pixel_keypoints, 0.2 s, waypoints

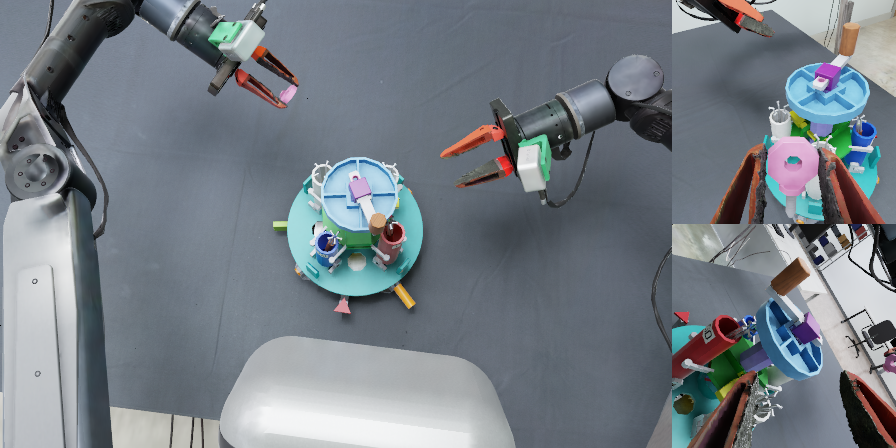R 159 -77 793, -90 41 15, -42 -71 -57, 41. L -68 -172 796, 80 55 24, -54 83 -12, 25. Camera 1027, 0 -26 -96

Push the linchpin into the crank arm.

R709352500629440501613382498 L375226494447324482461293481
